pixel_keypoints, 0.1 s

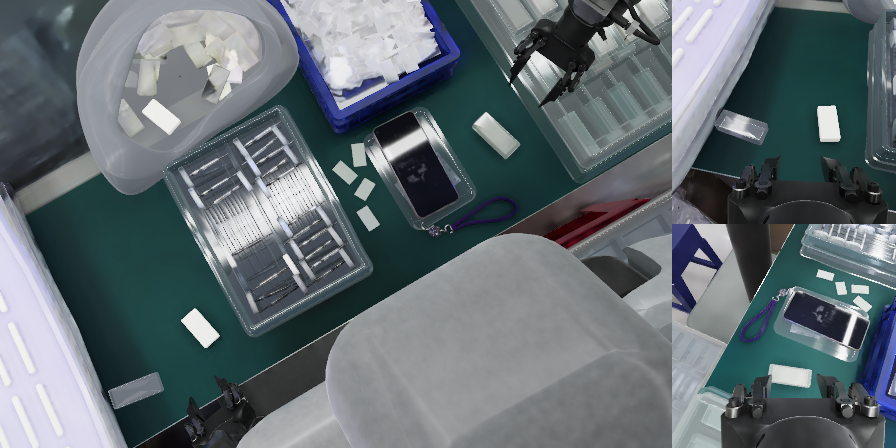R 279 -193 1219, -27 48 83, -80 -59 8, 53. L -193 247 1237, -38 -31 87, 76 -64 10, 47. Camera 1336, 0 -16 -99

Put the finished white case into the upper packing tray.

R717233506708325511664301508 L391811500386726499353768500
